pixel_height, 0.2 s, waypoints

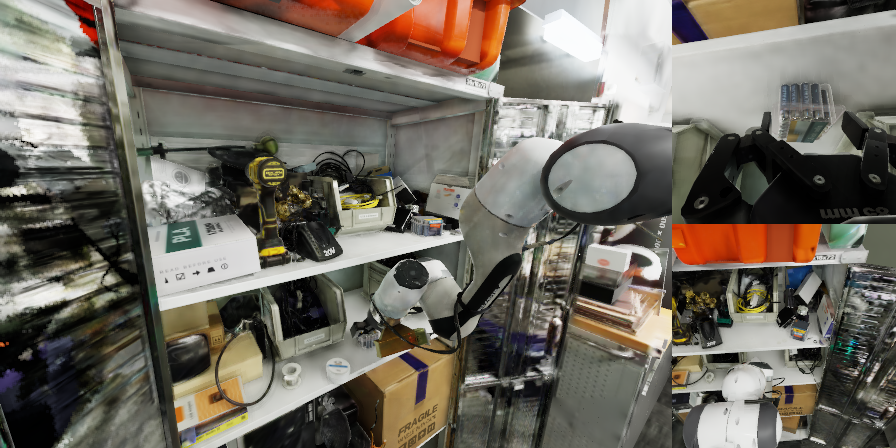R 102 490 702, -16 81 57, -94 5 -34, 76. Camera 529, 0 22 98, 100 -1 0

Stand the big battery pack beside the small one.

R378326084501504499499
